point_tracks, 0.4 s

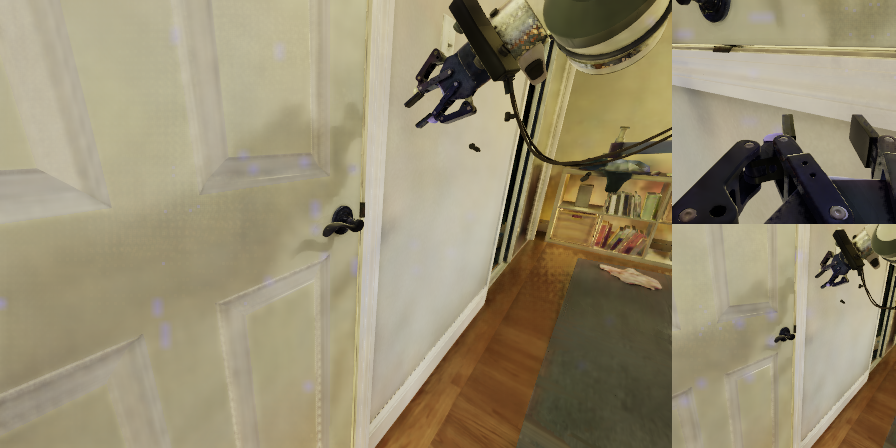R 163 -225 566, -62 40 68, -41 -90 16, 45. Camera 314, 0 -95 -31
0: (472.4, 66.6, 0.484)
1: (423.9, 126.7, 0.560)
2: (409.0, 99.8, 0.571)

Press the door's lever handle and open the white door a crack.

0: (464.5, 82.3, 0.462)
1: (416.6, 144.5, 0.535)
2: (400.3, 117.1, 0.548)
